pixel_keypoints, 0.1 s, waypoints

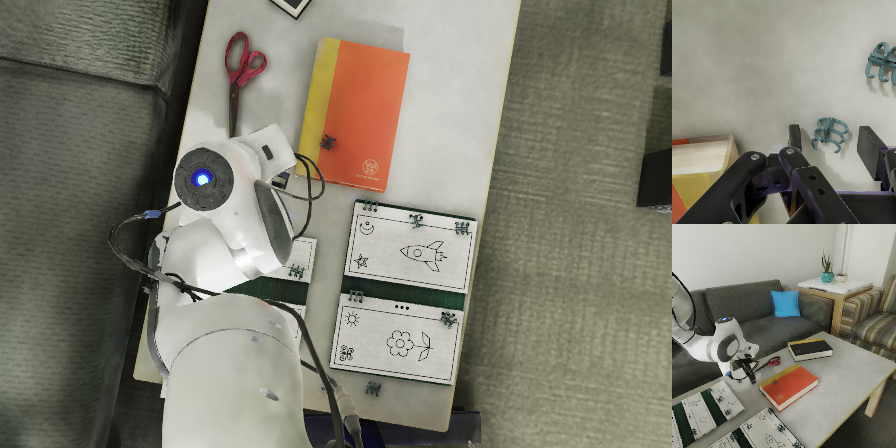R -140 -100 946, 2 -14 99, -95 -32 -3, 46. Camera 965, 5 -5 -100

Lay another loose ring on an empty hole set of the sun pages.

R407418500427418500411411501
